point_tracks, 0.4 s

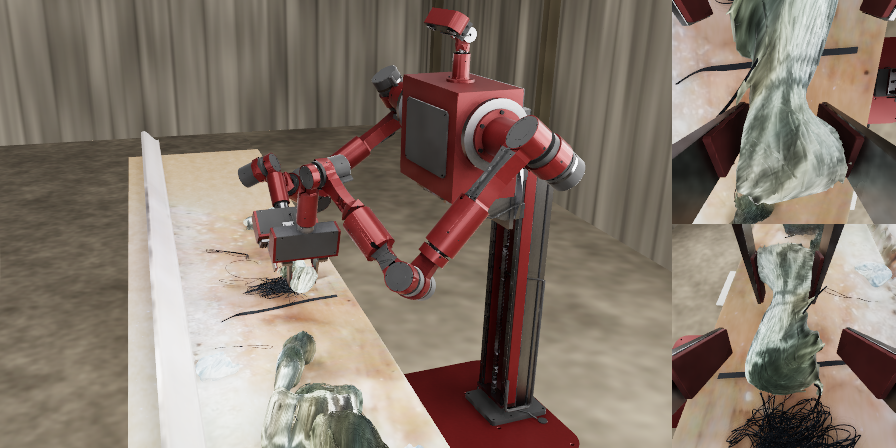R -105 97 1872, 23 90 -38, -95 11 -31, 92. L -83 132 1810, -9 82 56, 95 -10 29, 53. Camera 855, 0 -94 -34
0: (284.7, 220.0, 1.918)
1: (315.6, 260.1, 1.889)
2: (272.6, 265.6, 1.855)
10: (304.8, 238.1, 1.743)
11: (316.2, 276.6, 1.821)
12: (287.0, 280.1, 1.800)

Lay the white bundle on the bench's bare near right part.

0: (285.1, 222.2, 1.916)
1: (316.1, 262.1, 1.887)
2: (273.3, 267.9, 1.853)
10: (304.6, 238.6, 1.742)
11: (307.8, 278.2, 1.814)
12: (295.0, 279.8, 1.804)
